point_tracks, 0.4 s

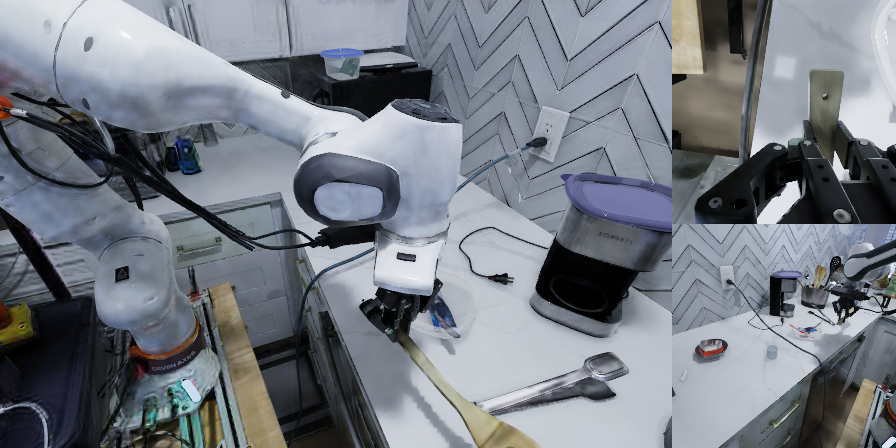R 98 167 521, 2 82 57, 88 -29 38, 22. Camera 544, -4 -82 -56
0: (405.1, 274.4, 0.453)
1: (386.8, 335.4, 0.513)
2: (408.2, 324.6, 0.529)

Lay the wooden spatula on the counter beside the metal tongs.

0: (410.7, 308.5, 0.465)
1: (398.7, 362.0, 0.529)
2: (408.6, 356.4, 0.537)
